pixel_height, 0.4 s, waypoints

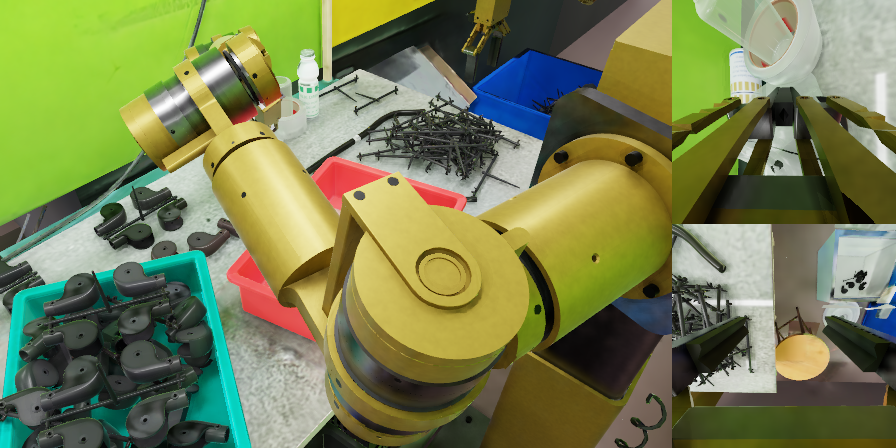R 336 588 1156, 0 100 -2, 64 1 77, 91. L -155 636 997, -9 78 63, 65 52 -55, 0. Camera 670, 0 67 74, 100 -1 0

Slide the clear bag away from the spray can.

R480076083500500500500 L262136030499501500500
